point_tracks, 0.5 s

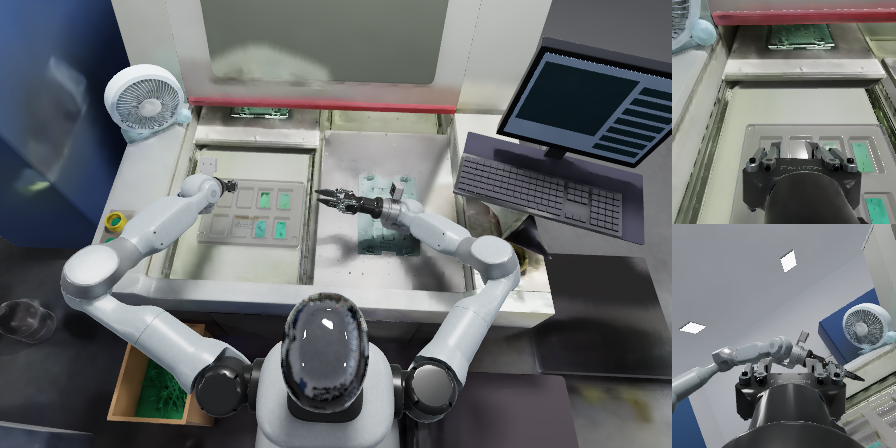R -49 -82 1196, -94 -18 -28, -15 -50 85, 55. L -358 -136 1388, 2 -17 99, 100 5 -1, 38. Camera 1301, 1 -47 -88
0: (357.6, 203.8, 1.230)
1: (320.7, 201.7, 1.165)
2: (317.7, 190.2, 1.228)
10: (219.1, 186.5, 1.270)
11: (238.3, 184.1, 1.388)
12: (221.1, 183.3, 1.389)

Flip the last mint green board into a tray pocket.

0: (357.7, 203.7, 1.230)
1: (320.8, 201.6, 1.165)
2: (317.7, 190.1, 1.228)
10: (219.3, 186.6, 1.269)
11: (238.6, 184.2, 1.387)
12: (221.5, 183.3, 1.388)
